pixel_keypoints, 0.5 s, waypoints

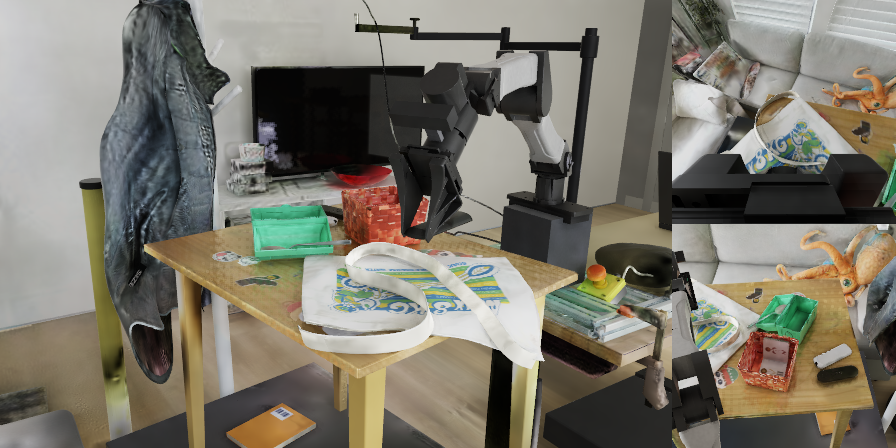R 121 11 899, -45 81 -38, -80 -18 57, 34. Camera 367, 0 -96 -28

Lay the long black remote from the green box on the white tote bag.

R627450493604551504593546482
